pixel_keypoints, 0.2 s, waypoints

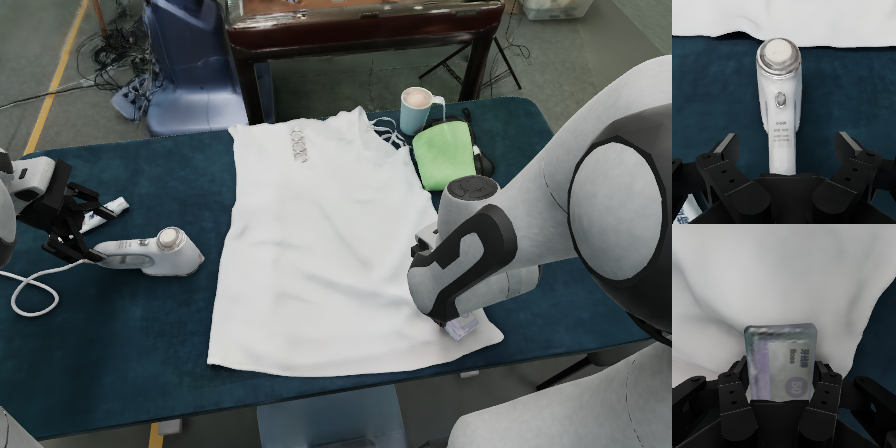R 231 172 845, 12 69 72, 84 -45 30, 52. L -441 25 826, 50 44 75, 9 83 -55, 85. Camera 833, 0 -55 -84

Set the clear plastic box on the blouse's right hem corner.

R622577503611638511622625497 L214479506270557507280488505
